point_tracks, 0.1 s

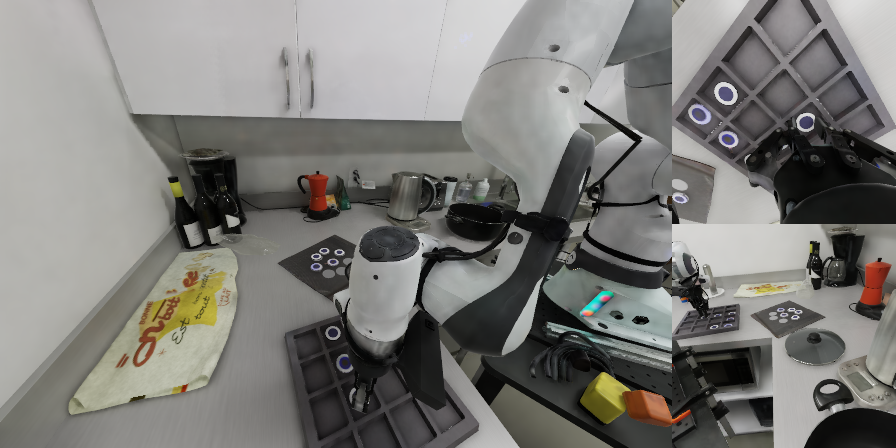R 52 322 402, -2 89 45, -33 42 -84, 37. Camera 498, 2 -89 -46
0: (369.0, 353.2, 0.348)
1: (366.2, 375.9, 0.426)
2: (359.5, 408.5, 0.378)

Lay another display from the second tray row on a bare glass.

0: (367.1, 354.1, 0.342)
1: (364.8, 376.8, 0.420)
2: (357.7, 409.4, 0.373)
